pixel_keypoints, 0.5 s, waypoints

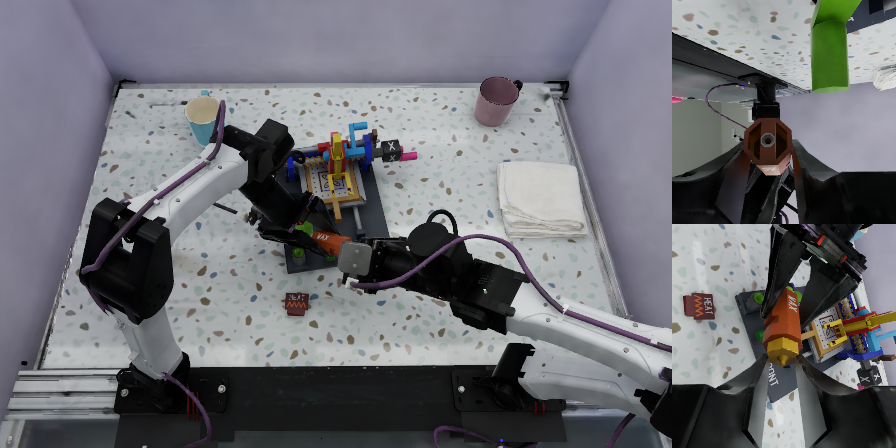R 31 46 840, -80 -19 56, 17 -98 -9, 26. L -18 33 880, 57 63 53, 48 -78 41, 36. Camera 949, 0 -48 -88

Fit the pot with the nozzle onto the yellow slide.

R582567501516550495520533505 L448462499493522490488535506
